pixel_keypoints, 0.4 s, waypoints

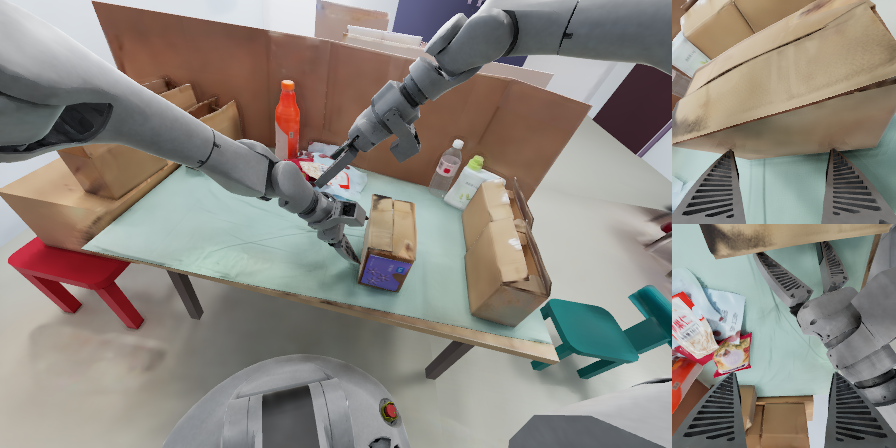R -19 -133 651, -65 43 63, -27 64 -72, 119. L 69 44 762, 53 37 76, -20 93 -31, 120. Base. Head -15 45. Camera 603, 12 -71 -69

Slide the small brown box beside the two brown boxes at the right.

R527371500500397504483442496 L511501503528562502536488504 B500500500
